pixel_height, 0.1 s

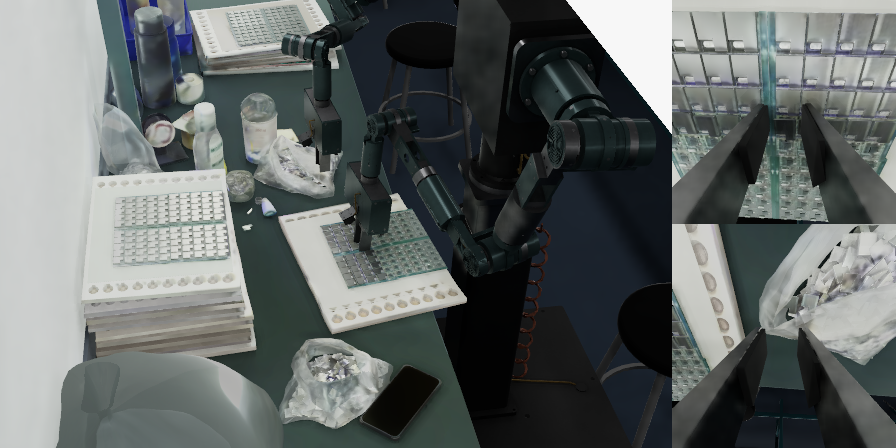R -30 1215 1790, 0 100 1, -28 -1 96, 24. L 56 1272 1578, -8 100 -3, -31 1 95, 24. Camera 1306, 0 61 79, 100 0 0

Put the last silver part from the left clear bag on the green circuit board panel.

R323162091 L363238042500501498499
